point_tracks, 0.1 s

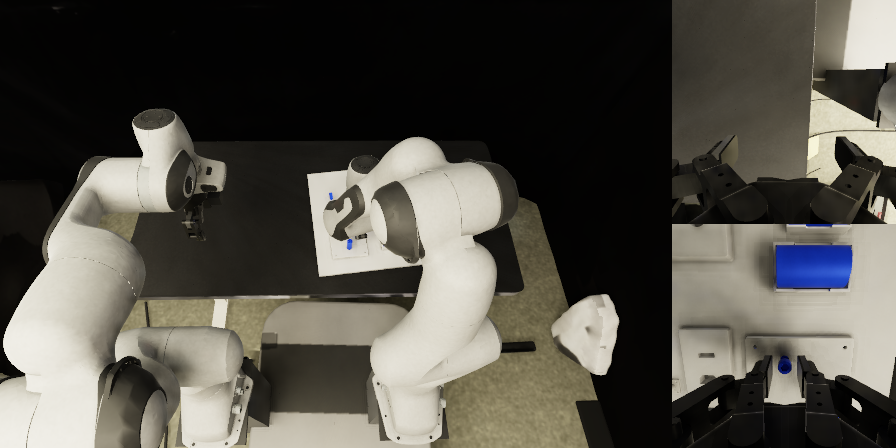R 68 22 1255, 0 50 86, 13 86 -50, 24. L -317 -6 977, -1 54 84, 3 84 -54, 85. Camera 1140, 1 -50 -86
0: (360.3, 210.3, 1.151)
1: (357.0, 225.0, 1.266)
2: (359.2, 237.2, 1.244)
10: (189.5, 191.2, 0.875)
11: (200.8, 240.3, 0.949)
12: (207.1, 203.6, 1.005)

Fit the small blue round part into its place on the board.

0: (360.4, 209.0, 1.146)
1: (357.0, 223.1, 1.262)
2: (359.5, 237.0, 1.237)
